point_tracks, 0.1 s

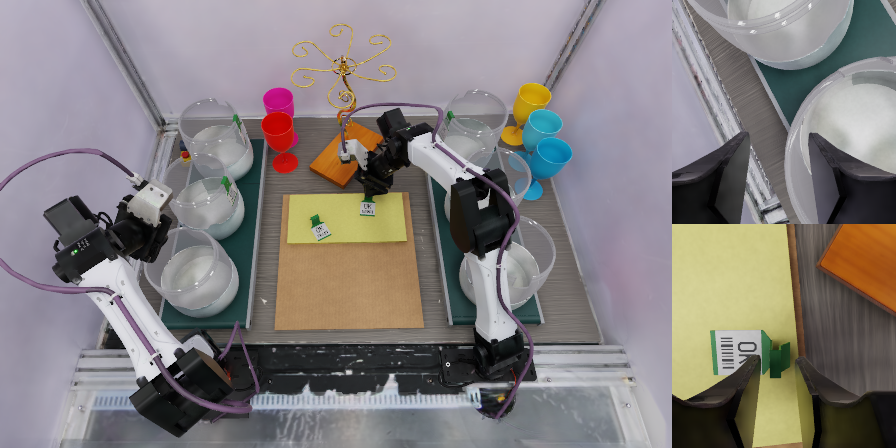R 83 -94 1076, -58 34 74, 9 -87 48, 27. L -370 15 832, 18 -34 92, 85 52 2, 41. Camera 955, -2 -49 -87
0: (399.1, 168.4, 0.988)
1: (367.0, 196.0, 1.065)
2: (368.1, 181.1, 1.088)
10: (114.4, 256.1, 0.722)
11: (167.6, 239.3, 0.833)
12: (141.8, 223.8, 0.832)

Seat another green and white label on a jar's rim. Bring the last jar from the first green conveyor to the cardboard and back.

0: (398.1, 171.9, 1.000)
1: (367.0, 199.9, 1.076)
2: (368.0, 185.7, 1.100)
10: (119.0, 257.7, 0.754)
11: (173.6, 246.7, 0.862)
12: (150.5, 232.7, 0.869)
